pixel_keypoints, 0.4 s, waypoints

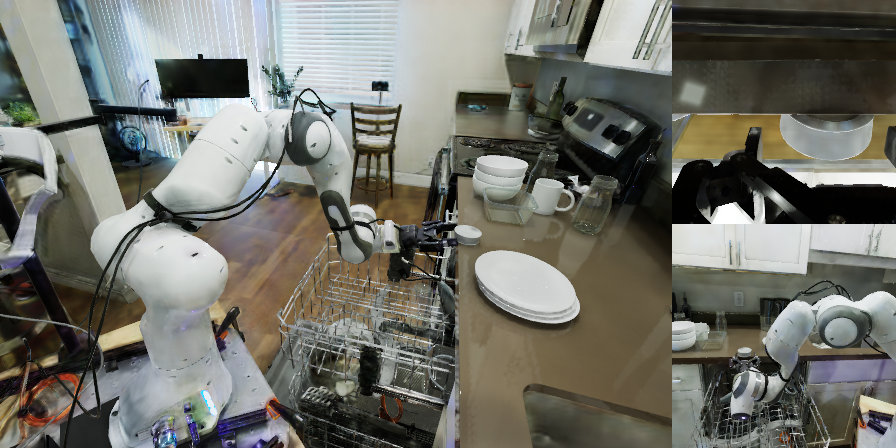R 348 27 928, 92 -9 -39, 31 -45 84, 85. Camera 484, 2 -88 -48

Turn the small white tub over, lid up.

R586519498629530500628503499
